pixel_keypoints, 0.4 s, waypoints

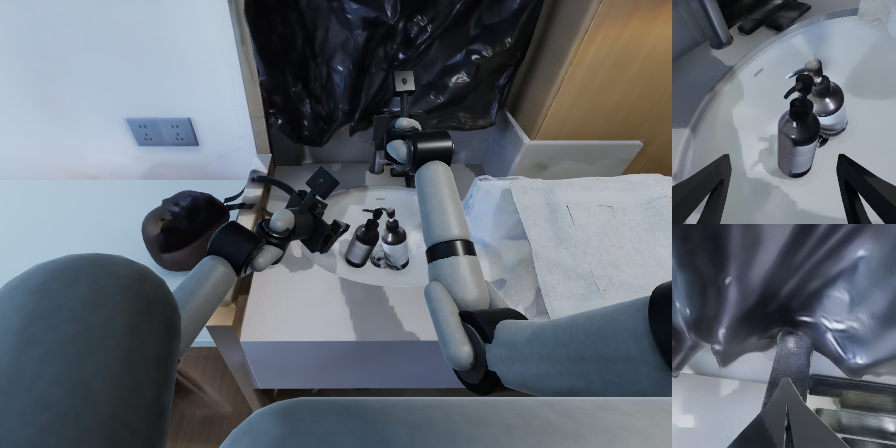R 111 -218 721, -14 -44 88, 99 -10 11, 0. L -5 -13 671, 62 -12 77, 65 63 -43, 67. Base. Camera 538, 0 -70 -71

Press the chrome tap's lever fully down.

R568376514545358512554358512 L455501500513513498483470502
